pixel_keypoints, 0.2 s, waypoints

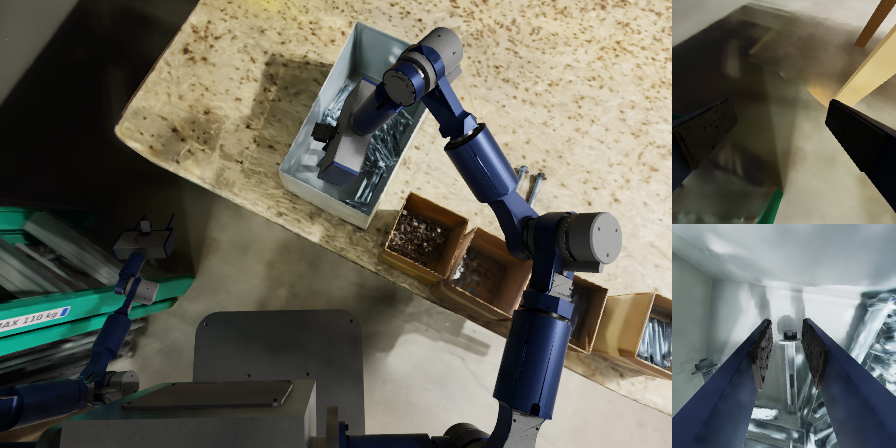R -17 -127 759, -32 13 94, 31 -92 23, 27. L -578 -16 1294, -3 -59 81, 100 -2 2, 86. Base. Camera 735, 0 -22 -97

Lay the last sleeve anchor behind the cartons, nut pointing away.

R514370500487421497495385501 B500500500
